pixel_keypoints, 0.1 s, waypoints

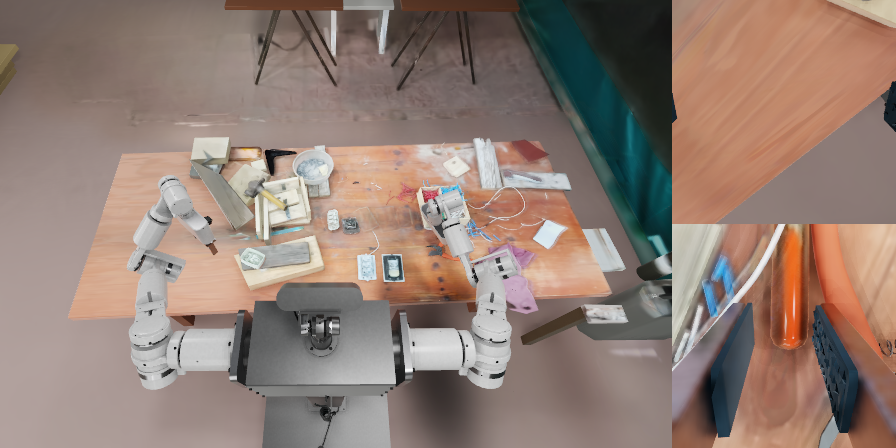R 440 45 1497, 33 33 89, 44 77 -45, 26. L -463 67 1241, 1 56 83, 75 54 -38, 94. Camera 1336, 1 -51 -86

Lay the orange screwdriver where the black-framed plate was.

R599503505600514501603520508
